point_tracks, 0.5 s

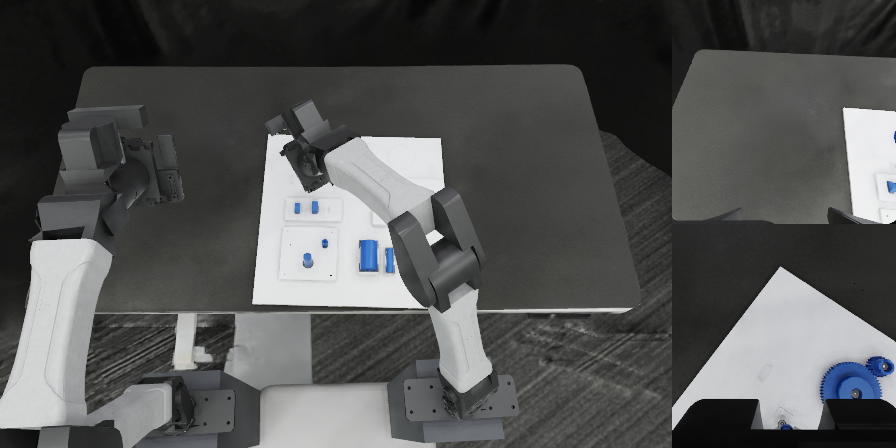R -47 -81 974, -27 -3 96, 83 -51 22, 10. L -293 -65 771, -4 -41 91, 100 -6 2, 74. Camera 909, 1 -39 -92
0: (327.9, 180.9, 0.858)
1: (307.0, 187.8, 0.970)
2: (319.3, 180.7, 0.977)
10: (128.4, 212.9, 0.662)
11: (183.7, 182.1, 0.772)
12: (125.5, 185.3, 0.770)

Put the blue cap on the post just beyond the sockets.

0: (328.0, 180.1, 0.854)
1: (308.8, 185.5, 0.967)
2: (317.1, 180.7, 0.972)
10: (128.3, 212.8, 0.662)
11: (183.6, 182.1, 0.772)
12: (125.5, 185.3, 0.770)
